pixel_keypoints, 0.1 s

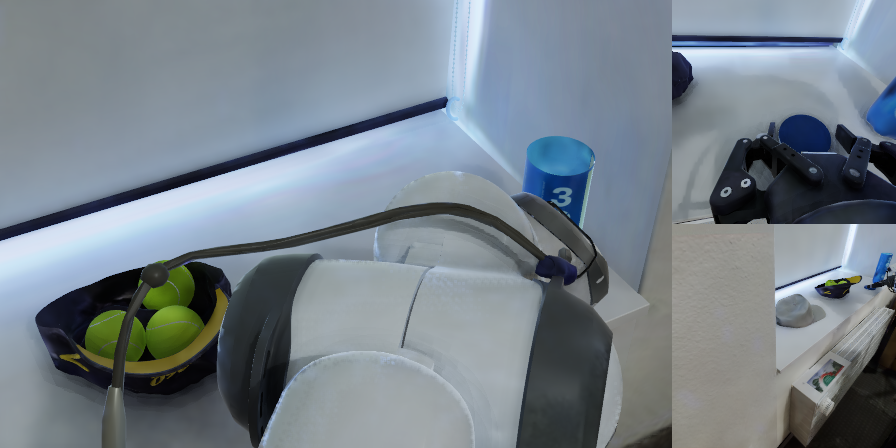R 117 113 1272, -29 -19 94, 95 -22 24, 88. Camera 919, 0 -77 -64

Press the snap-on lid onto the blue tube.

R641692511556664510641633510
